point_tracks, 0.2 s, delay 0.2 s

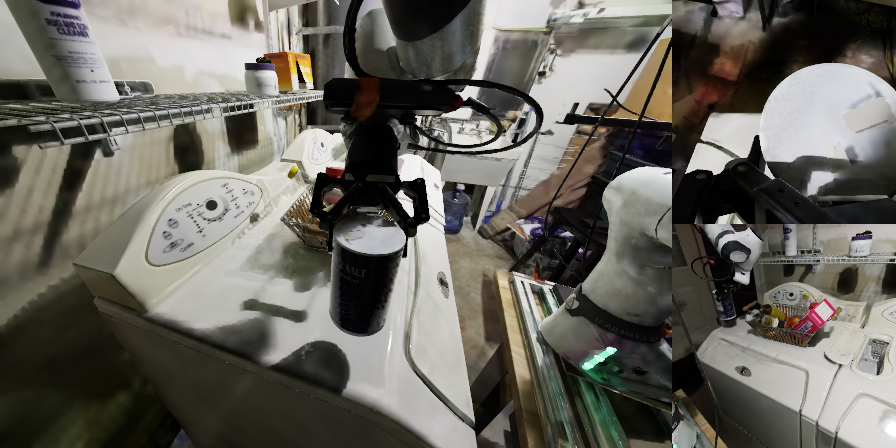R 38 41 294, -7 98 -19, -100 -6 5, 83. Camera 356, 5 -85 -52
0: (370.0, 167.5, 0.317)
1: (407.1, 259.1, 0.291)
2: (325.4, 253.5, 0.297)

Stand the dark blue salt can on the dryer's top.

0: (360.3, 216.0, 0.350)
1: (378.1, 301.1, 0.325)
2: (332.9, 297.4, 0.327)
